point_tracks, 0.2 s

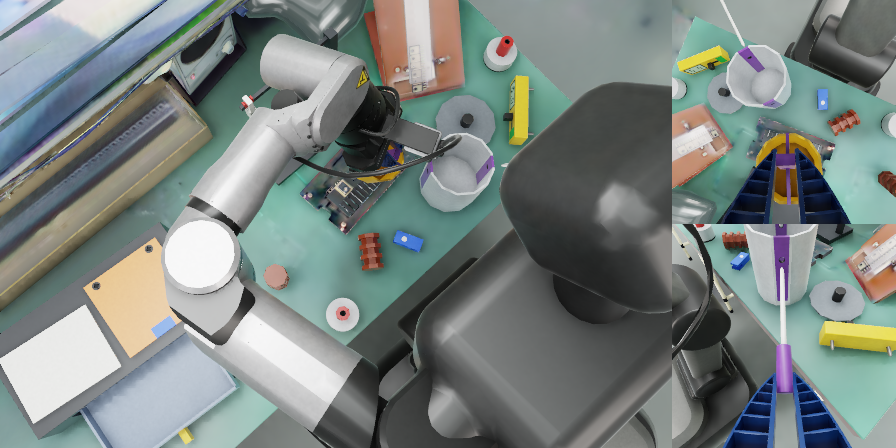R 463 -117 1145, -76 18 62, -8 -98 19, 14. L 88 -109 986, 41 25 88, -34 93 -11, 17. Camera 1202, 0 -19 -98
0: (663.2, 141.8, 1.071)
1: (593.0, 168.3, 1.142)
2: (590.0, 150.2, 1.149)
10: (364.3, 124.0, 0.880)
11: (388.7, 164.9, 0.984)
12: (396.6, 142.9, 0.988)

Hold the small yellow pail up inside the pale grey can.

0: (663.2, 141.9, 1.071)
1: (592.4, 164.6, 1.144)
2: (590.6, 154.0, 1.147)
10: (386.6, 115.1, 0.883)
11: (423.4, 149.3, 0.977)
12: (426.3, 137.1, 0.980)
